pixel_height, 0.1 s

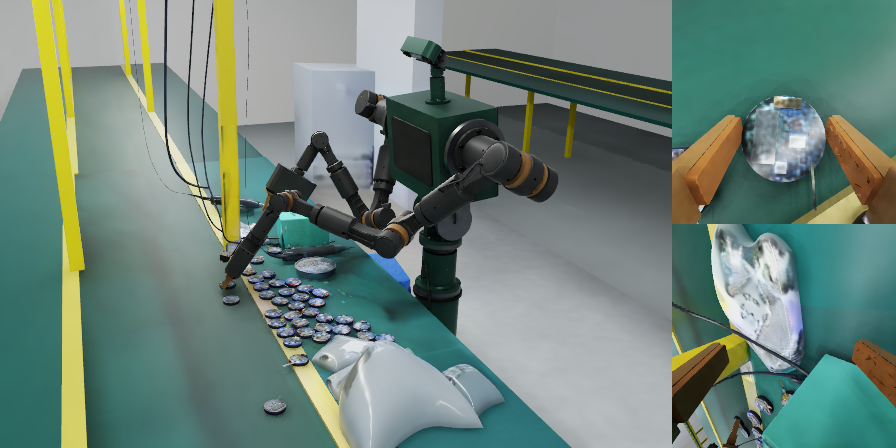R -200 750 2165, -52 83 -19, 79 55 27, 72. L -296 806 1754, -53 84 10, 17 -1 99, 45. Camera 832, 0 34 94, 100 0 0

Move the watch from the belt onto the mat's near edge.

R275212082500500500499 L232266069500504500496
